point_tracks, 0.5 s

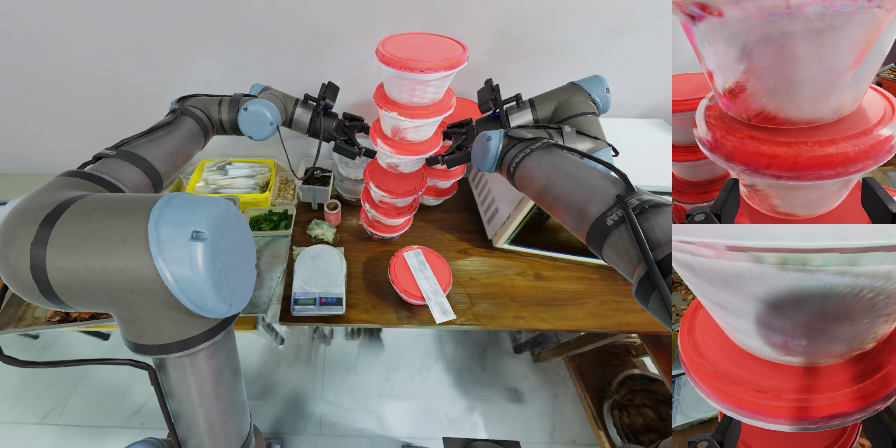R 228 -179 678, -80 16 58, 29 -74 61, 88. L 105 -202 693, 95 30 13, -16 77 -62, 88. Camera 767, -2 -61 -80
0: (481.0, 135.1, 0.609)
1: (425.6, 165.1, 0.646)
2: (429.3, 140.0, 0.711)
10: (332.4, 128.4, 0.677)
11: (375.8, 157.7, 0.659)
12: (378.4, 132.5, 0.726)

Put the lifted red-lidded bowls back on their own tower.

0: (474.9, 144.6, 0.618)
1: (420.3, 173.3, 0.656)
2: (425.0, 147.5, 0.720)
10: (330.5, 136.2, 0.686)
11: (373.2, 165.4, 0.668)
12: (376.2, 139.7, 0.734)
